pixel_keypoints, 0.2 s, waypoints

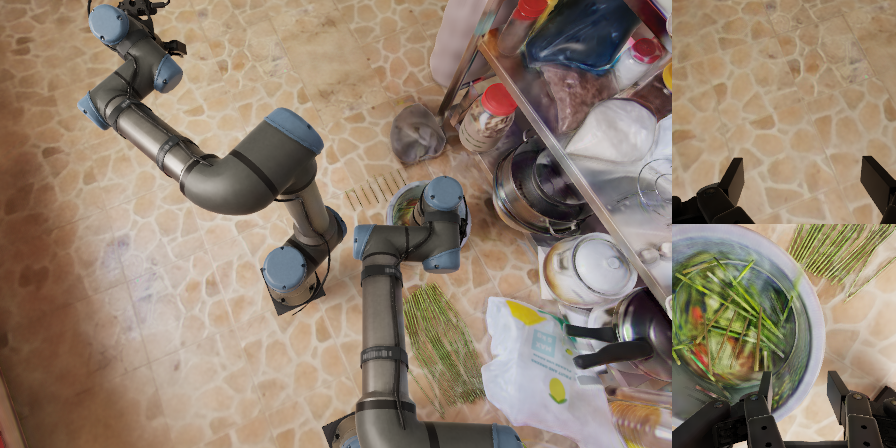R 221 27 1097, 0 30 95, -54 80 -25, 45. L -483 -478 1113, -4 -21 98, 100 -8 2, 87. Camera 1406, 0 -30 -95

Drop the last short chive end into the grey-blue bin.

R579529465575533468565558469 L313234500351247500310251500
